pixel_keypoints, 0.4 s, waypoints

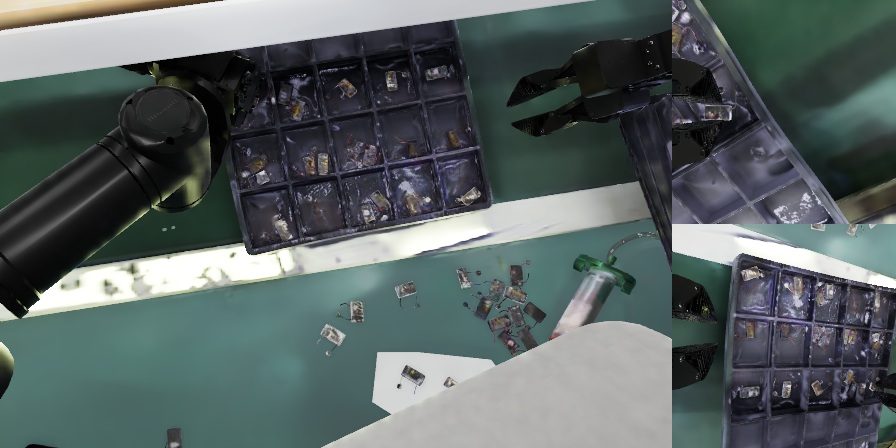R 241 -148 805, -52 13 84, -25 -97 -1, 20. L -128 -178 861, 2 -11 99, 36 -93 -11, 15. Camera 861, 0 -34 -94

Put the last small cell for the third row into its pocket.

R760291500684354500676315500 L396305511418293509406341511
